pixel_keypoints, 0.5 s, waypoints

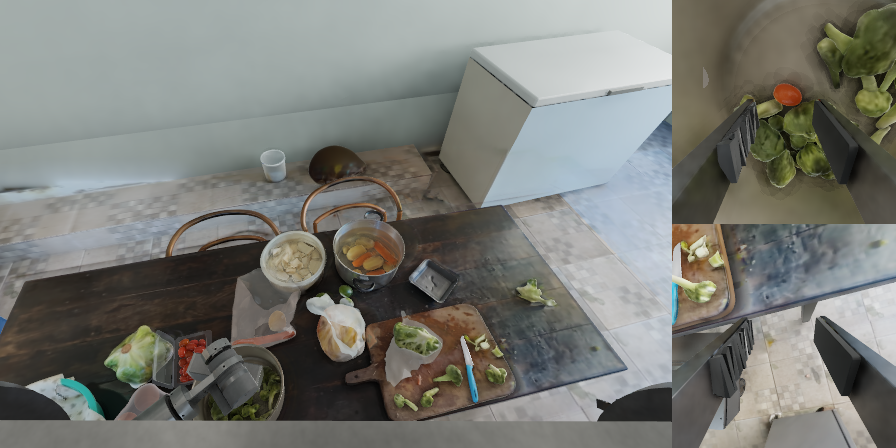R 654 429 756, -13 19 97, 99 8 12, 44. L -281 437 872, -14 61 78, 98 20 2, 39. Base. Camera 1028, 0 -63 -77

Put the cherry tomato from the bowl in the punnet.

R832802500761770499787770501 L396729554410746549392741549 B500500500
